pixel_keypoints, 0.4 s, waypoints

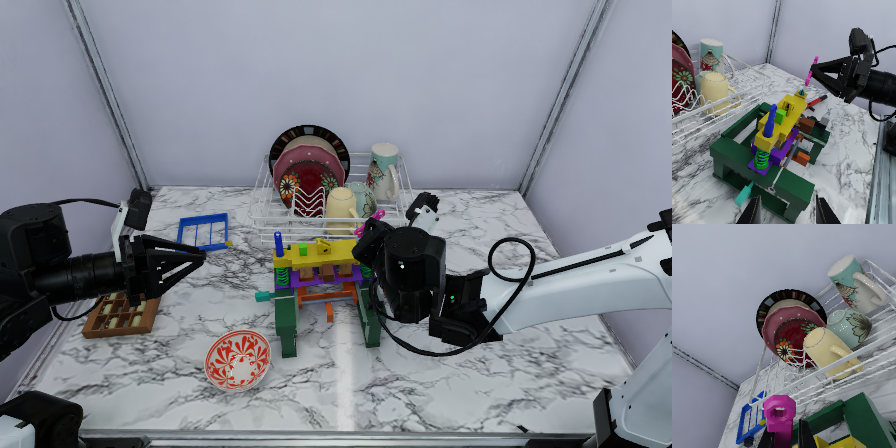R 64 3 630, -20 -57 80, 70 49 52, 12. L -217 50 548, 85 -15 50, 52 34 -79, 33. Camera 652, 2 -77 -64

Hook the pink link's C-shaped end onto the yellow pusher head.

R542587522523504514529514506 L262576500360562497353539503
